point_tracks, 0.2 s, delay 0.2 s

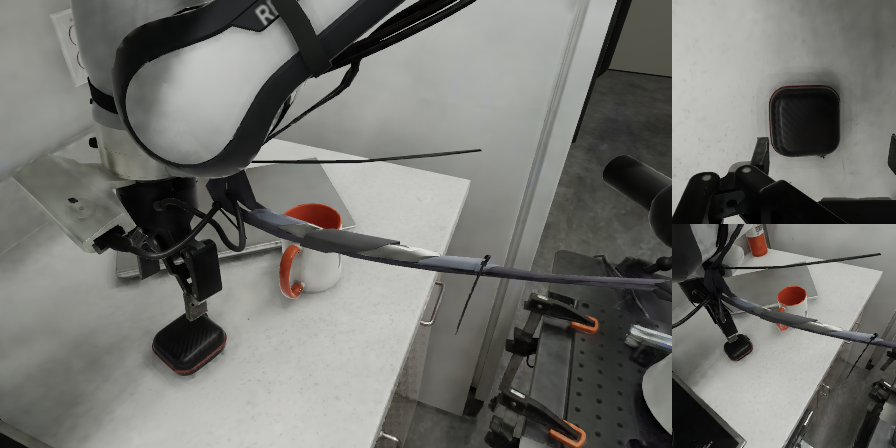R -183 78 536, -9 82 56, -75 -43 50, 82. Camera 667, 0 -79 -61
0: (160.1, 203.5, 0.468)
1: (200.0, 317.9, 0.511)
2: (147.6, 272.1, 0.562)

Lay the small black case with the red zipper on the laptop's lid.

0: (167.3, 212.8, 0.472)
1: (211.5, 324.7, 0.514)
2: (158.4, 281.0, 0.566)
